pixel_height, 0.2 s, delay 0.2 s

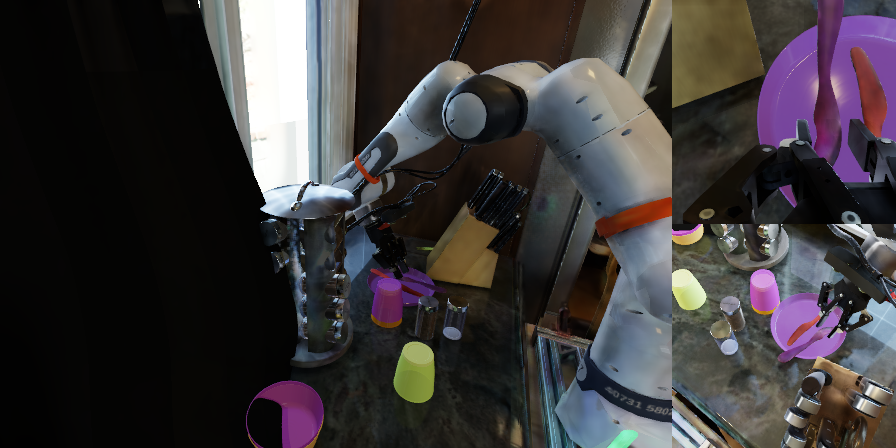R 198 502 816, 48 79 -38, -62 0 -78, 32. Camera 532, 1 40 92, 100 -1 0

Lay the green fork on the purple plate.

R402272032500500500501
